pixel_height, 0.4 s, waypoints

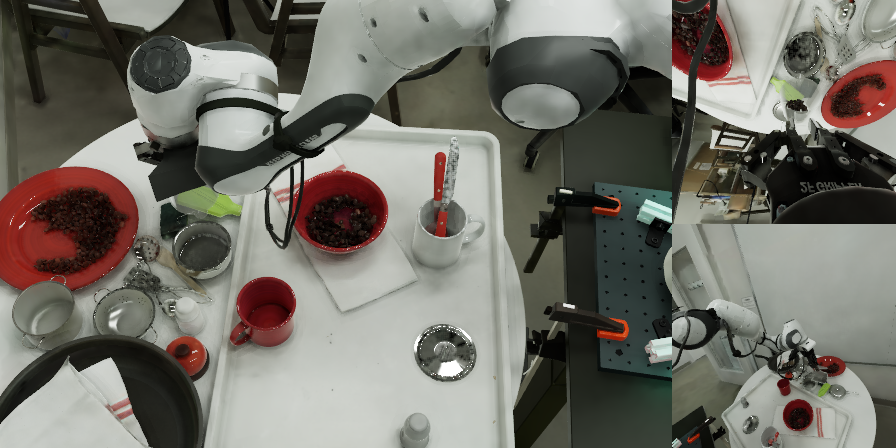R -238 946 731, -12 93 34, -93 2 -36, 27. Camera 1132, 0 84 54, 100 0 0

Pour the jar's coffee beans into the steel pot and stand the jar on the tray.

R176159181504497503474
